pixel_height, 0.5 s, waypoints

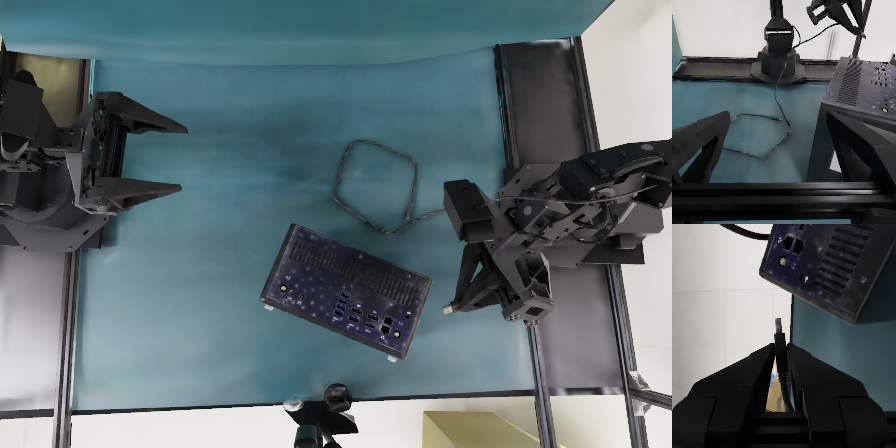R 194 554 0, -41 71 -57, -7 60 79, 7. L -186 526 182, 100 6 -2, -2 -5 -100, 73. Camera 815, 4 98 18, 100 -4 0

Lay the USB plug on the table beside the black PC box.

R476300201501493565493 L174157290500500500500
